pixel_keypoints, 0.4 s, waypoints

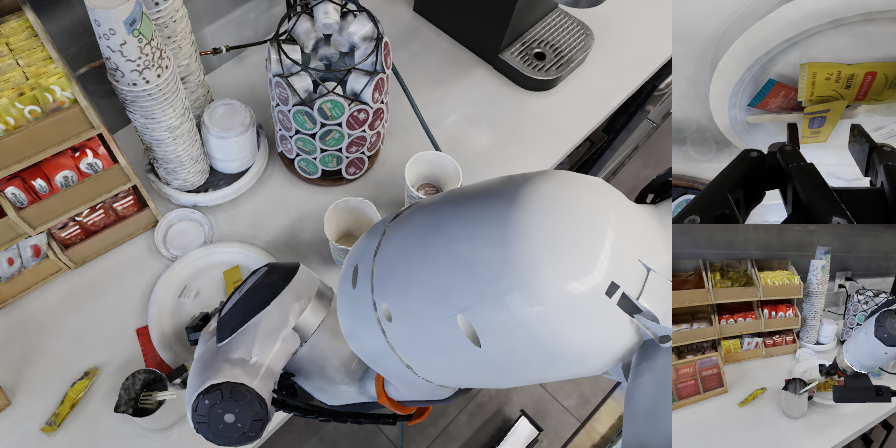R -148 124 791, -16 -13 98, -96 25 -13, 42. Camera 805, 0 -45 -89

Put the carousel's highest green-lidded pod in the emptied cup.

R401656487422610489384625489
